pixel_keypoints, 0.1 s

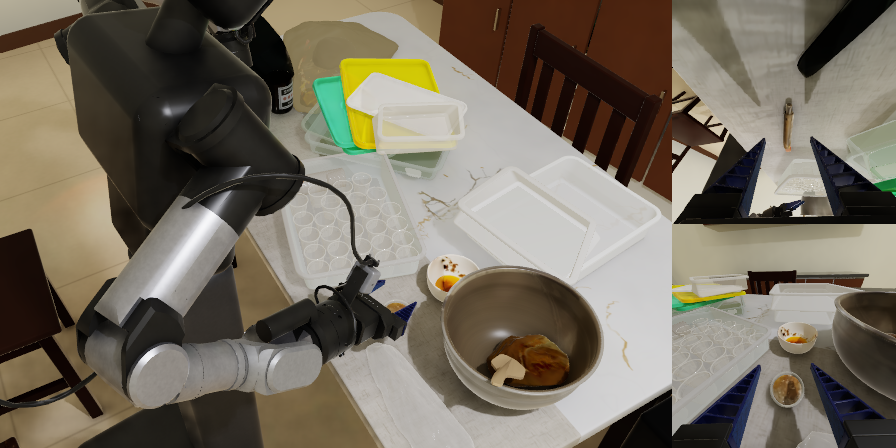R 110 125 1160, 68 -31 67, 72 48 -50, 72. L -208 -219 1564, 16 88 44, 90 -31 30, 66. Camera 978, -1 -72 -70

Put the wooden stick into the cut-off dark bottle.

R517645500540583501581626499 L404295500432359501397374499
